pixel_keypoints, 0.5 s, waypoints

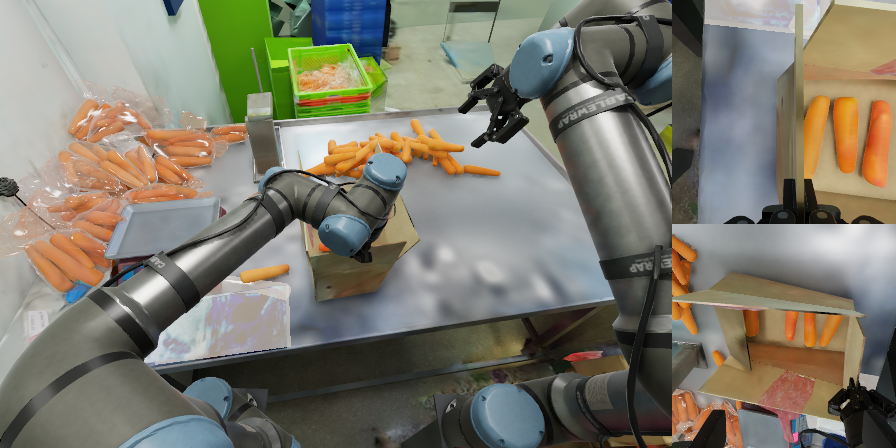R 273 -198 651, -44 43 79, 12 90 -42, 88. L 46 74 803, -16 54 83, -20 -84 51, 6. Camera 935, -1 -64 -77

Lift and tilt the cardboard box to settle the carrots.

R682292500623332498638387502 L520420488512476468514483468
